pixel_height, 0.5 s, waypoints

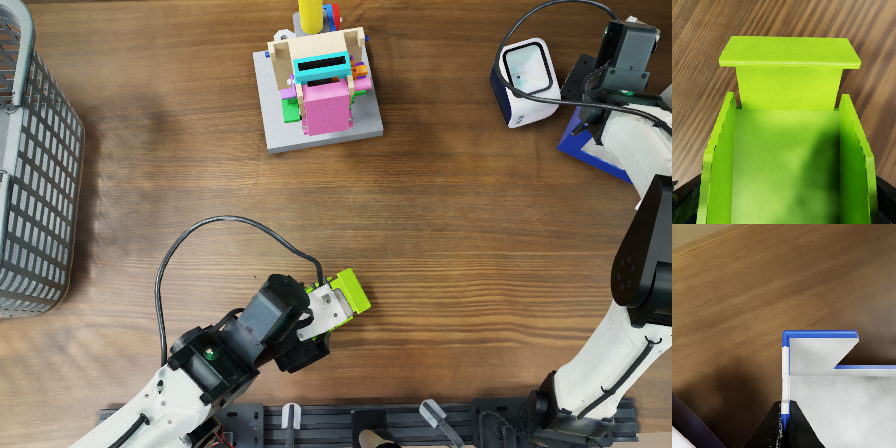R 419 803 486, 35 70 63, 88 0 -48, 3. L -40 841 115, 43 83 36, 48 13 -87, 71. Camera 903, 0 96 29, 100 0 0

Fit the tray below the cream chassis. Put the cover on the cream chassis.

R599079100500500500497 L321243092539431481459
